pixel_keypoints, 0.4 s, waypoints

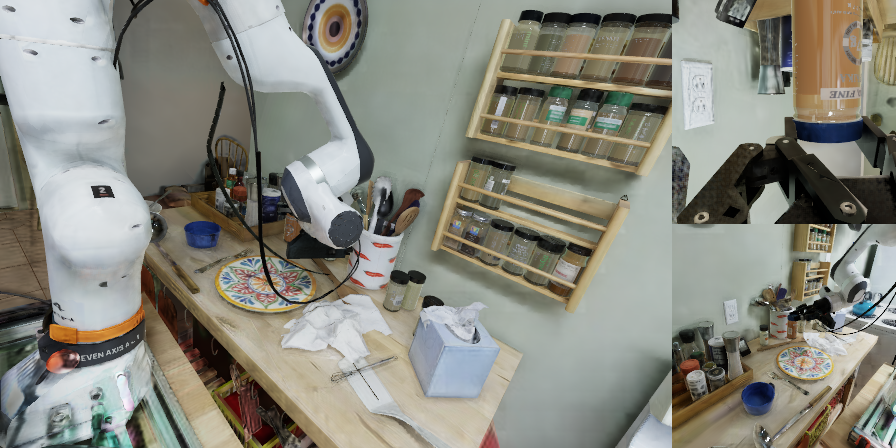R -107 -47 882, -37 -17 92, -93 -2 -38, 50. Camera 521, 18 -91 -37

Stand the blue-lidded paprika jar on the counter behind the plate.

R468501626461491602451491620
